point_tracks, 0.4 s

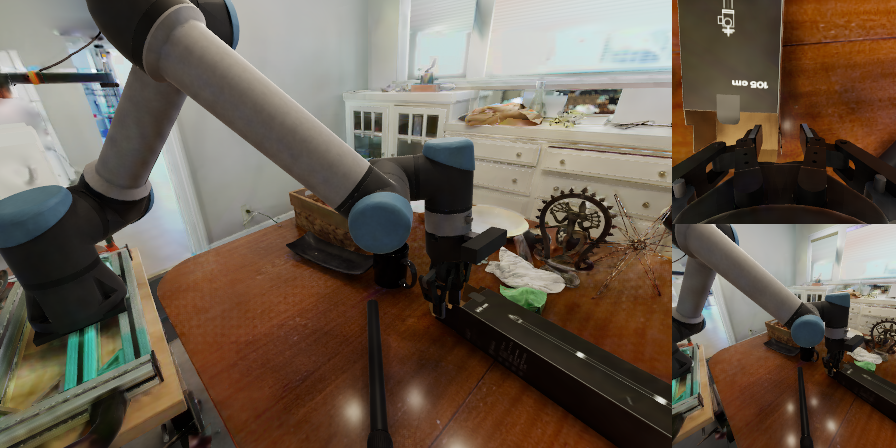R 212 150 573, 12 92 36, -79 31 -53, 39. Camera 462, -6 -89 -45
0: (447.7, 246.3, 0.529)
1: (456.1, 296.0, 0.588)
2: (437.6, 310.1, 0.557)

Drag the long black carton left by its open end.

0: (447.6, 249.8, 0.532)
1: (450.2, 303.4, 0.580)
2: (444.0, 308.2, 0.570)
